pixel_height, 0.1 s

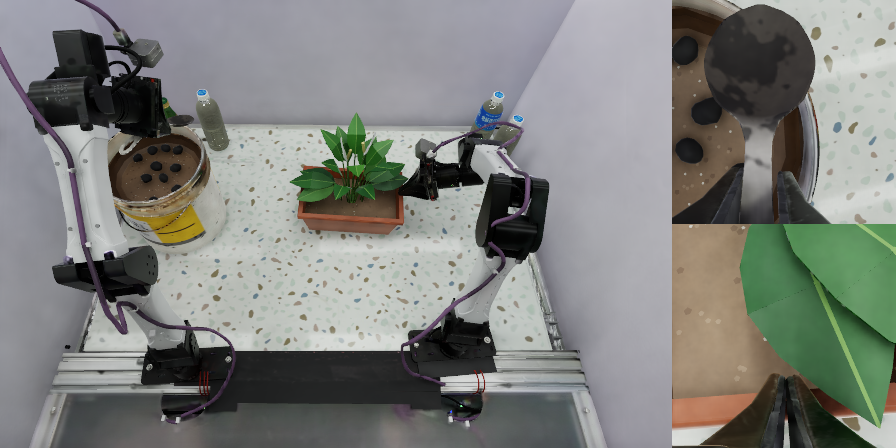R 188 823 587, -93 34 10, 11 1 99, 0. L -324 574 555, 19 68 70, 97 -4 -23, 12. Camera 951, 2 86 51, 100 -2 0

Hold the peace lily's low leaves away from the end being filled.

R401190128500500500500 L162124382503501500489
